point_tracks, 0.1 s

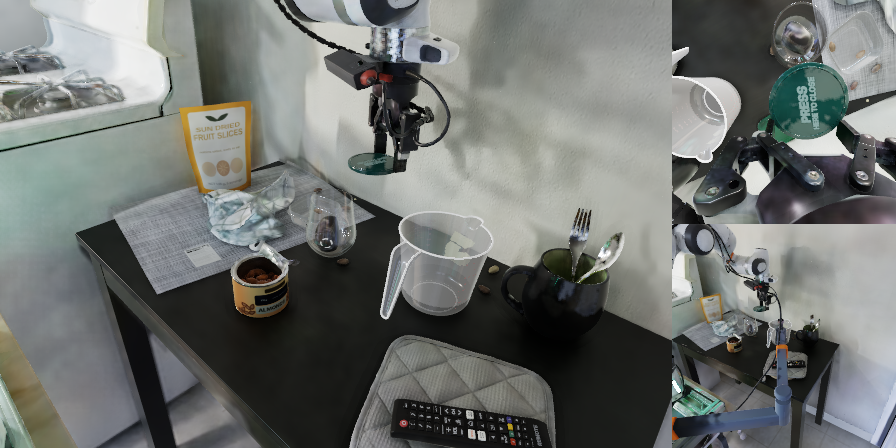R 91 -108 784, -2 87 50, -32 -48 82, 78. Camera 474, 3 -85 -52
0: (394.9, 90.6, 0.724)
1: (401.6, 172.3, 0.744)
2: (377.9, 151.4, 0.824)

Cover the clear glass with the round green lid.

0: (388.9, 91.9, 0.719)
1: (392.9, 172.5, 0.747)
2: (373.2, 153.1, 0.815)
